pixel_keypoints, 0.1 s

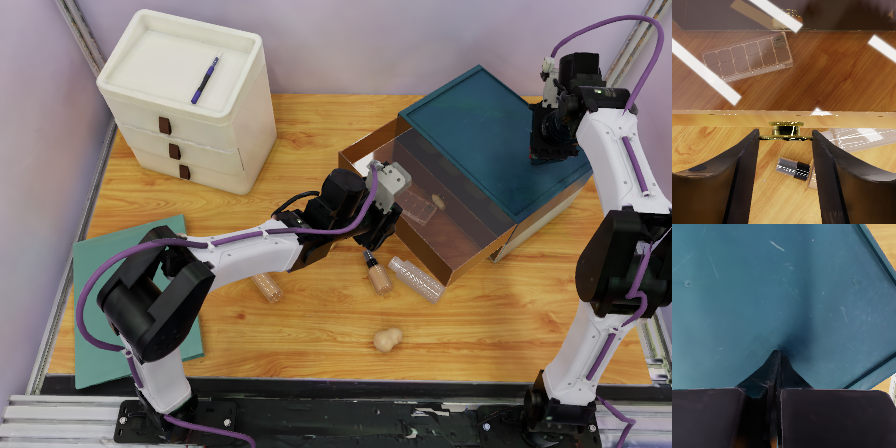R 375 -125 979, 3 1 100, 100 6 -3, 0. L 90 -6 969, 69 -20 70, 61 68 -40, 39. Camera 960, 0 -51 -86

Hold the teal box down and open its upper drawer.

R722389508692406507703407507 L501519497555513498536485496
